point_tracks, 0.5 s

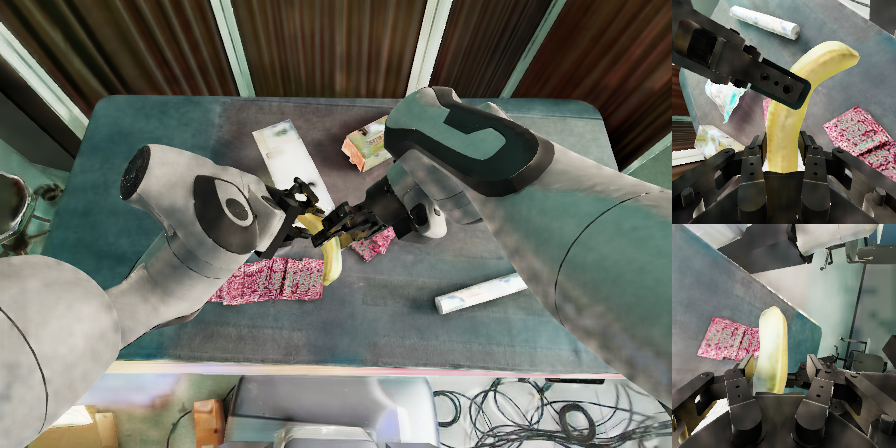R -8 30 678, -73 52 45, -58 -12 -80, 58. L -46 -3 712, 57 17 80, -52 83 19, 35. Camera 856, 0 -41 -91
0: (385.5, 204.0, 0.624)
1: (344.1, 242.9, 0.710)
2: (317.5, 239.0, 0.647)
10: (263.7, 208.8, 0.615)
11: (303.1, 234.6, 0.717)
12: (318.5, 209.7, 0.706)

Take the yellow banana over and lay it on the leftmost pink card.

0: (387.8, 201.9, 0.626)
1: (346.5, 239.6, 0.714)
2: (319.9, 235.4, 0.652)
10: (263.6, 208.6, 0.610)
11: (304.1, 234.5, 0.711)
12: (319.4, 209.4, 0.700)
